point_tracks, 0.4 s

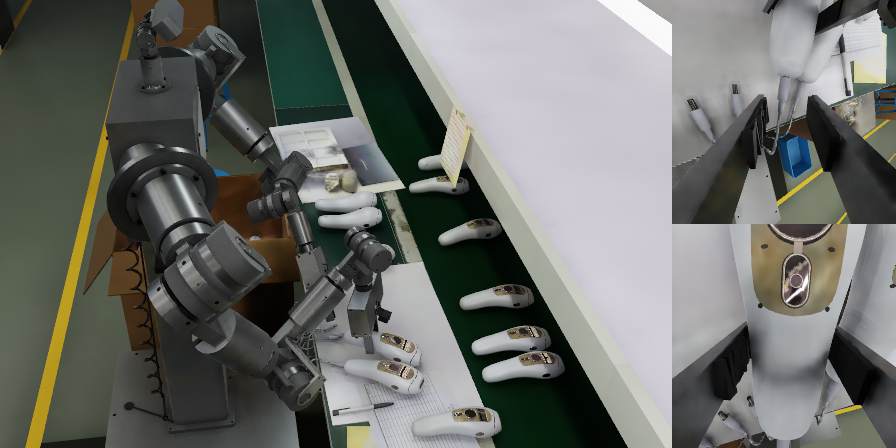R 88 285 1852, 14 84 52, -24 54 -80, 51. L -15 223 1868, 32 95 1, -9 4 -100, 28. Camera 1337, 0 -83 -56
0: (366.3, 302.3, 1.789)
1: (375.1, 331.6, 1.880)
2: (369.1, 350.9, 1.824)
10: (314.2, 268.6, 1.867)
11: (329.0, 316.5, 1.844)
12: (330.9, 313.4, 1.892)

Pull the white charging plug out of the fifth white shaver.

0: (366.3, 302.2, 1.789)
1: (373.4, 336.9, 1.864)
2: (370.8, 345.1, 1.840)
10: (318.1, 277.3, 1.870)
11: (332.3, 325.4, 1.847)
12: (334.6, 322.1, 1.894)
